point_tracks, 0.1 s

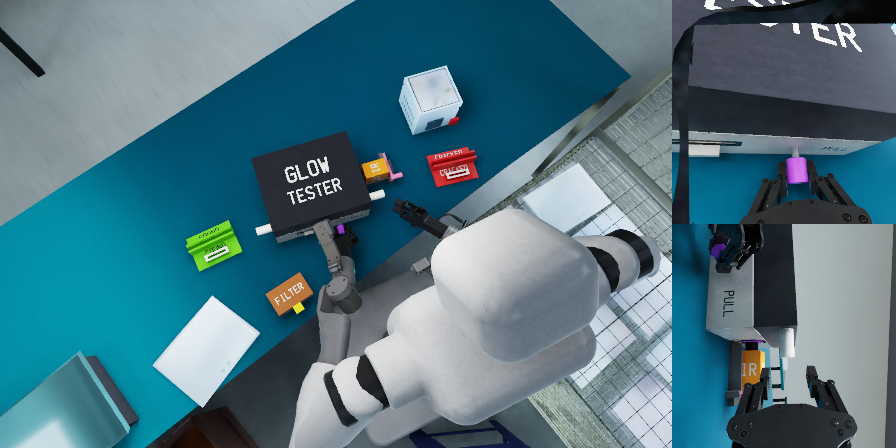R 168 -47 1211, -84 -51 17, 0 -31 -95, 41. L 17 17 1277, -1 -61 79, 89 -37 -27, 22. Camera 1263, 1 -27 -96
0: (438.3, 229.5, 1.191)
1: (397.3, 210.3, 1.240)
2: (400.3, 202.2, 1.182)
10: (342.8, 258.7, 1.181)
11: (348.5, 227.4, 1.271)
12: (335.3, 232.9, 1.283)

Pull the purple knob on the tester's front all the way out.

0: (438.3, 229.4, 1.191)
1: (397.3, 210.2, 1.241)
2: (400.3, 202.0, 1.182)
10: (343.6, 261.6, 1.178)
11: (346.3, 231.3, 1.271)
12: (339.0, 234.4, 1.277)
